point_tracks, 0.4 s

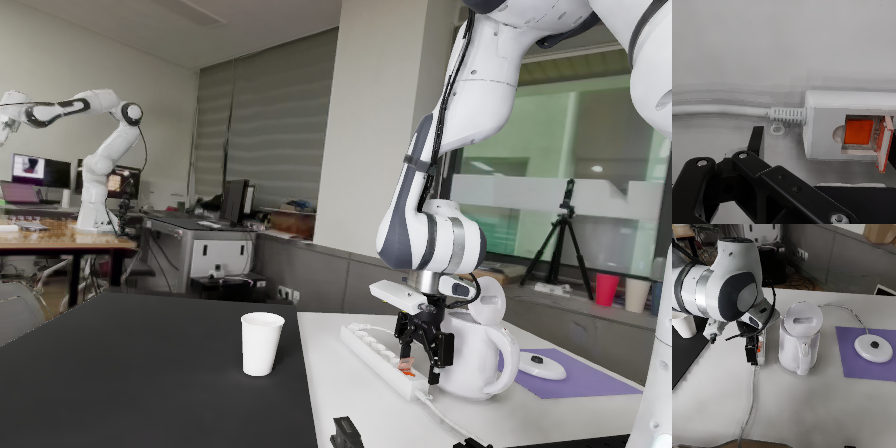R 164 299 714, -11 99 4, -43 -8 90, 88. Camera 364, 12 -99 -5
0: (425.1, 314.3, 0.710)
1: (436.0, 386.2, 0.666)
2: (401.7, 361.4, 0.763)

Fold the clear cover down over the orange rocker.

0: (430.7, 320.8, 0.696)
1: (441.7, 394.7, 0.653)
2: (406.1, 367.9, 0.750)
